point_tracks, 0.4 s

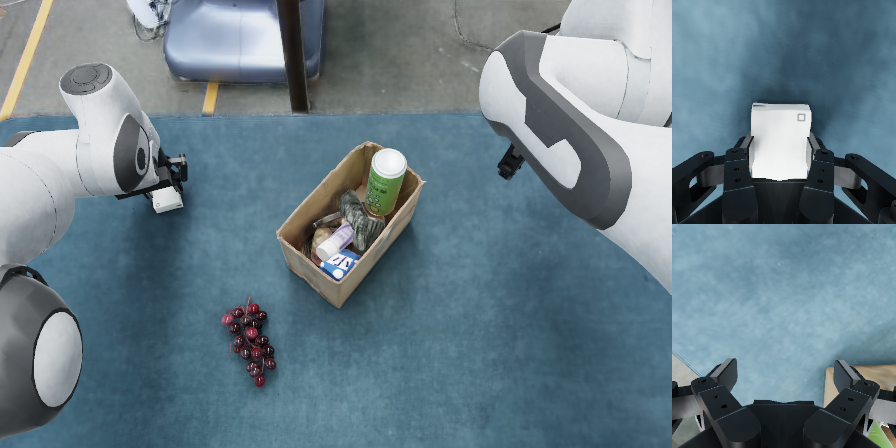R 283 -106 746, 0 40 92, -67 69 -29, 85. L -338 -68 964, 0 40 92, -96 27 -12, 42. Camera 885, 0 -39 -92
0: (554.8, 105.3, 0.636)
1: (541.4, 132.3, 0.761)
2: (503.1, 176.8, 0.731)
10: (141.6, 157.7, 0.854)
11: (147.7, 193.6, 0.961)
12: (179.4, 185.4, 0.968)

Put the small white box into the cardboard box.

0: (554.6, 105.3, 0.636)
1: (541.5, 132.3, 0.761)
2: (503.0, 176.8, 0.731)
10: (141.6, 157.1, 0.857)
11: (157.9, 190.4, 0.966)
12: (169.2, 187.5, 0.968)
